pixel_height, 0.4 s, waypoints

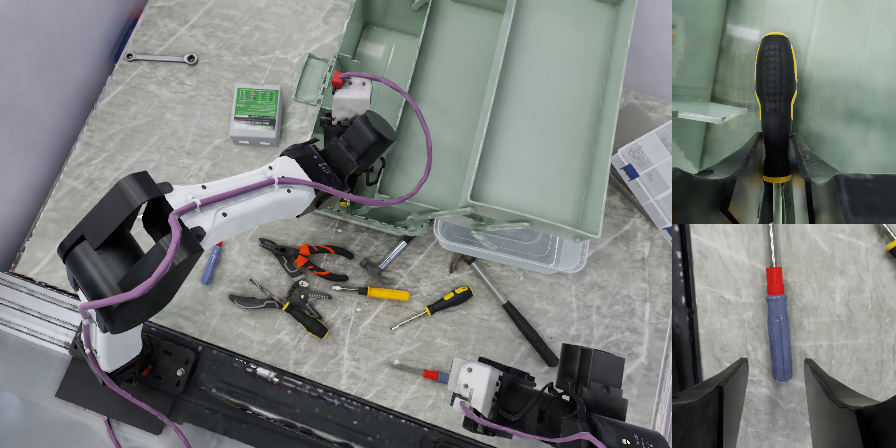R 220 699 -107, -55 82 16, 30 1 95, 41. L 39 730 301, 16 68 72, 99 -13 -10, 20. Camera 763, 1 98 21, 100 -1 0

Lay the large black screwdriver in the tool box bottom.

R475390064500500500501 L362144034504500493480
